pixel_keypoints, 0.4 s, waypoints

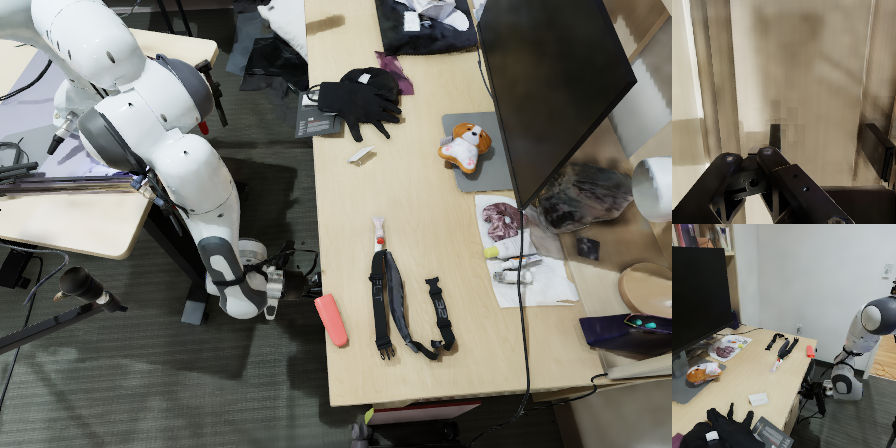R 18 170 1131, 94 11 32, 33 -43 -84, 60. Camera 919, 0 -45 -89

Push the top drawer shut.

R469591499507602497517590503
